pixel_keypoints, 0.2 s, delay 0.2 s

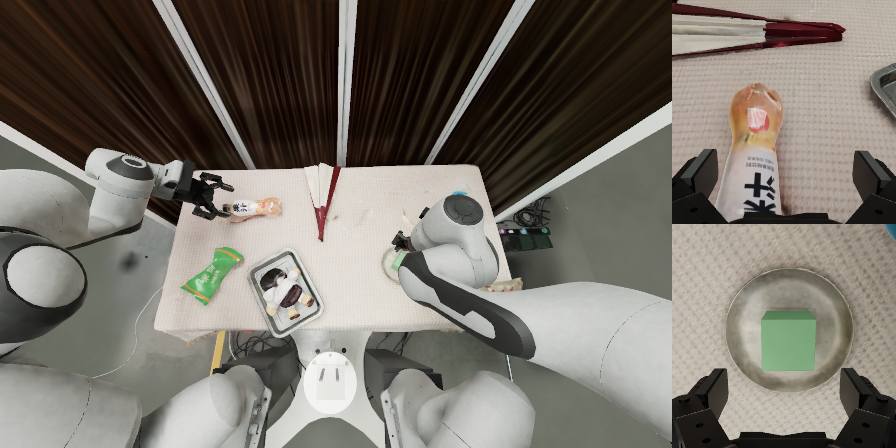R 222 96 749, -2 38 93, 82 53 -20, 70. L -343 -71 805, 74 24 63, 4 92 -39, 85. Camera 861, 1 -38 -92

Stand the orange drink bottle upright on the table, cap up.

R588529503560533505589561500 L350443515387485522391439524
